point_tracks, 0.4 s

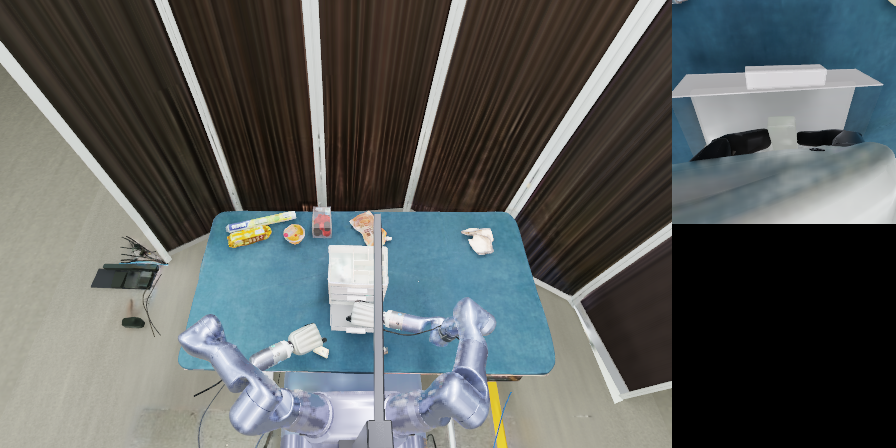R 82 340 1370, -18 32 93, -98 -12 -15, 21, tips -2 95 109, -15 117 136, -22 85 85, -38 77 76, -54 79 68. L -87 424 1322, 10 44 89, 91 -40 10, 48, tips -5 88 121, 8 127 142, 19 82 84, 31 76 70, 49 80 63. Camera 1411, -1 -54 -84
0: (366.8, 313.1, 1.258)
1: (363.7, 316.9, 1.373)
2: (352.9, 316.0, 1.367)
3: (-0.002, 0.095, 0.109)
4: (-0.015, 0.117, 0.136)
5: (-0.022, 0.085, 0.085)
6: (-0.038, 0.077, 0.076)
7: (-0.054, 0.079, 0.068)
10: (305.9, 338.0, 1.215)
11: (320.3, 339.5, 1.325)
12: (302.8, 347.8, 1.318)
13: (-0.005, 0.088, 0.121)
14: (0.008, 0.127, 0.142)
15: (0.019, 0.082, 0.084)
16: (0.031, 0.076, 0.070)
17: (0.049, 0.080, 0.063)

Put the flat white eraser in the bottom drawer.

0: (364.9, 315.8, 1.284)
1: (358.4, 319.8, 1.396)
2: (353.2, 319.6, 1.392)
10: (309.7, 337.5, 1.228)
11: (321.6, 338.9, 1.341)
12: (305.0, 350.7, 1.324)
